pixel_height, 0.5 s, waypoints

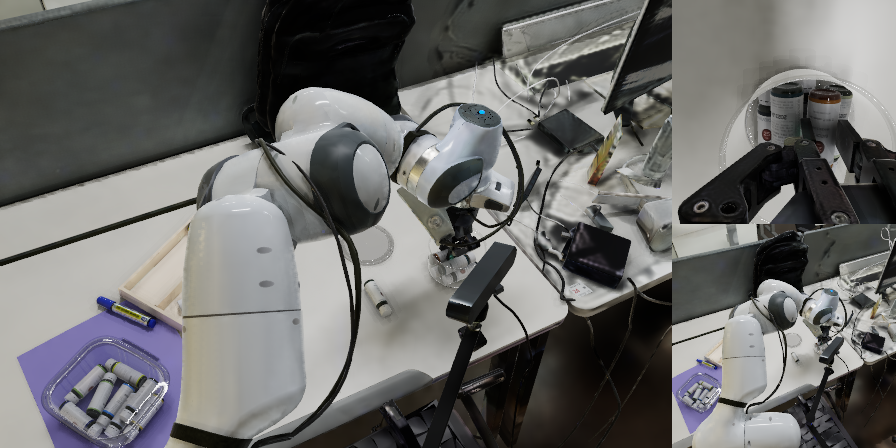R 229 949 776, -1 100 1, -43 -2 90, 19. Camera 1002, 0 75 66, 100 0 0

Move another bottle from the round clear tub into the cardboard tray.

R448251049497499498490
